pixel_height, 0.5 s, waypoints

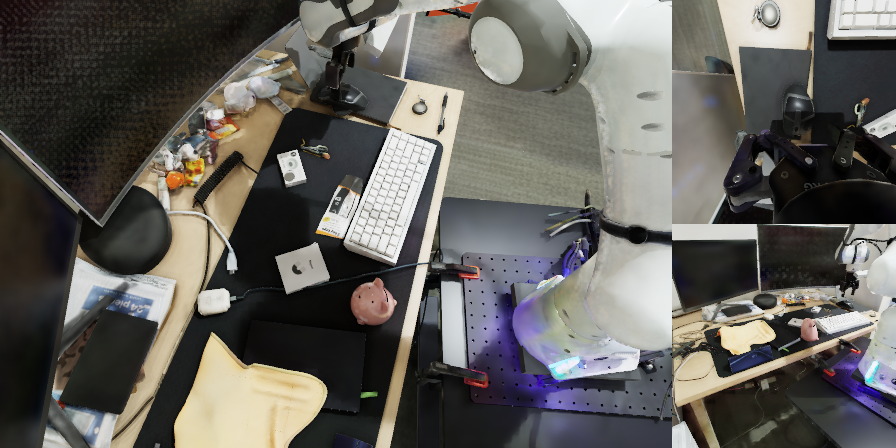R 18 750 770, 1 100 1, -36 2 -93, 88. Camera 839, 0 89 46, 100 0 0

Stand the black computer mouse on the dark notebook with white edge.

R342097028499493501500
